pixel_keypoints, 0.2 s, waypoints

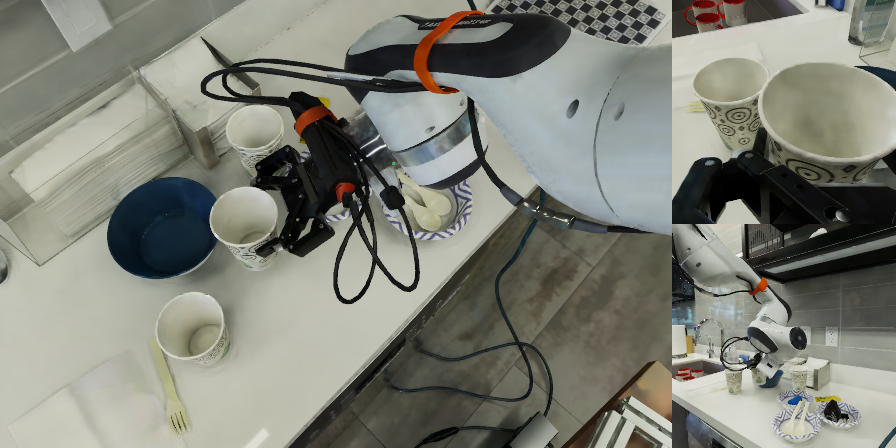R -115 5 689, -82 51 24, -38 -82 44, 77. Camera 759, 0 -46 -89

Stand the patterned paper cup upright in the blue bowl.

R447426485378527500370440499
